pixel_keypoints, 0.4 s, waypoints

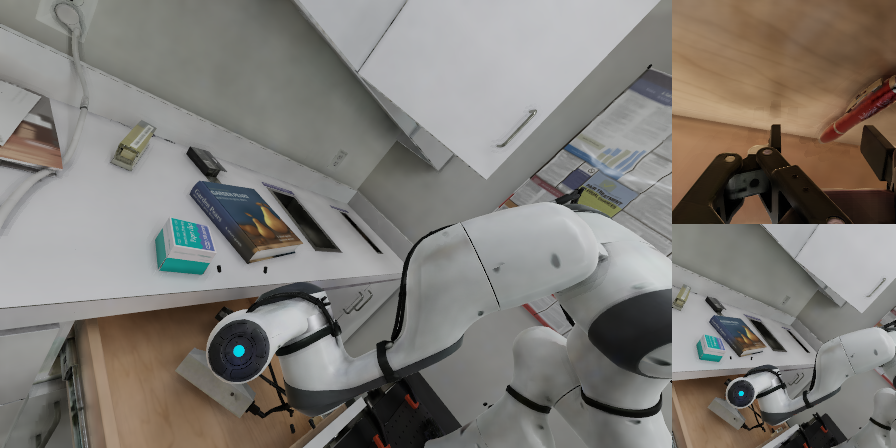R -205 246 633, -27 29 92, -78 -62 -4, 61. Camera 356, 60 -74 -29

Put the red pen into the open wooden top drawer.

R408666502422673502397644502
